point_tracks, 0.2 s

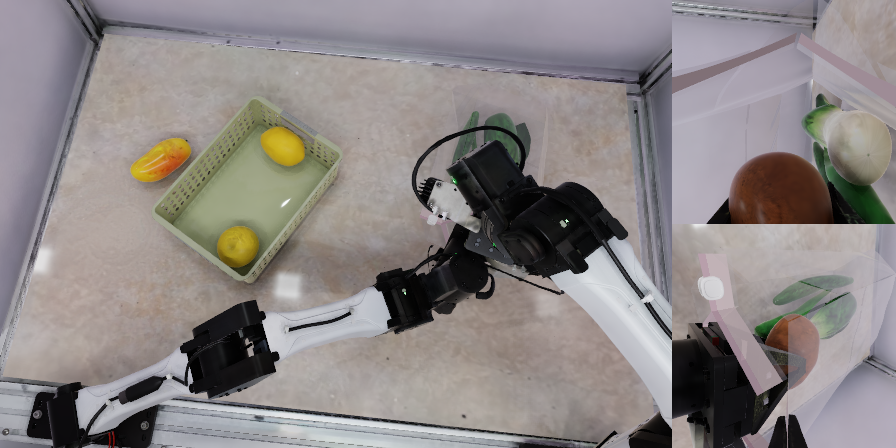R 224 -17 736, 15 -14 98, 34 -92 -18, 1. L 252 -24 836, 56 -73 40, -1 47 88, 50. Camera 920, 1 -32 -95
0: (508.2, 223.8, 0.618)
1: (490.6, 218.8, 0.738)
2: (496.5, 205.0, 0.734)
10: (457.4, 265.4, 0.789)
11: (486.2, 219.2, 0.867)
12: (498.4, 197.7, 0.805)

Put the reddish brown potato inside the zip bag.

0: (510.1, 228.0, 0.618)
1: (492.7, 226.2, 0.738)
2: (497.7, 212.9, 0.735)
10: (455.1, 265.6, 0.793)
11: (479.3, 217.9, 0.874)
12: (491.6, 197.6, 0.816)
